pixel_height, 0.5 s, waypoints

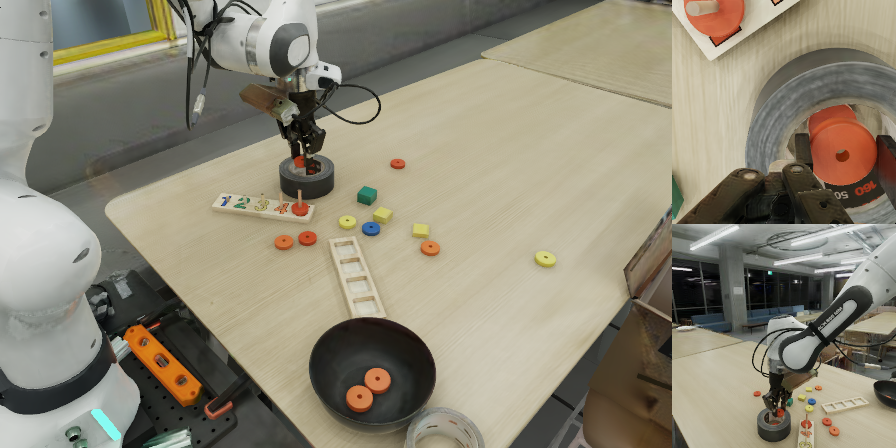R -73 520 921, 1 100 2, -69 -1 73, 36. Camera 602, 0 61 79, 100 0 0

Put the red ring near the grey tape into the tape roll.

R306159070497501501464
